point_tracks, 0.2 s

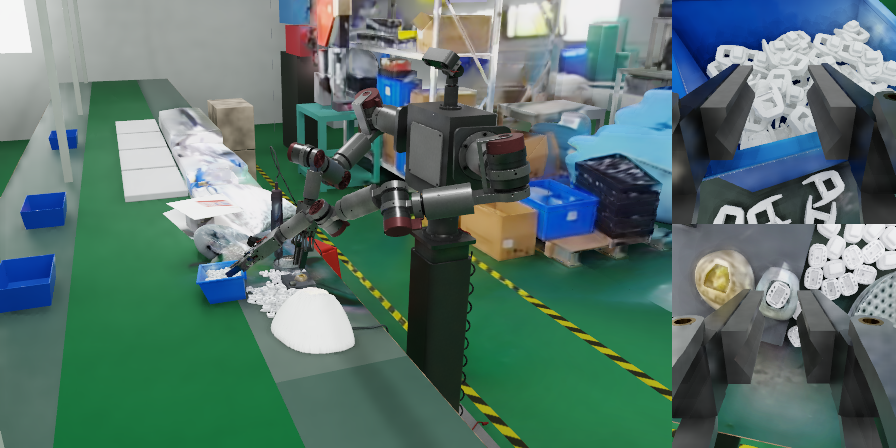R -120 126 2005, -17 96 23, -57 -29 77, 19. L -321 143 1887, -77 54 33, 13 -38 92, 31. Camera 869, 0 -94 -34
0: (305.4, 227.4, 1.977)
1: (302.6, 264.3, 1.990)
2: (296.4, 260.3, 2.020)
10: (260.9, 250.0, 1.847)
11: (234.8, 266.5, 1.910)
12: (230.1, 274.0, 1.864)

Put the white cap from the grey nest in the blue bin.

0: (305.4, 227.5, 1.977)
1: (302.5, 264.2, 1.990)
2: (296.4, 260.3, 2.019)
10: (260.2, 250.0, 1.843)
11: (233.9, 266.7, 1.905)
12: (229.4, 274.0, 1.859)
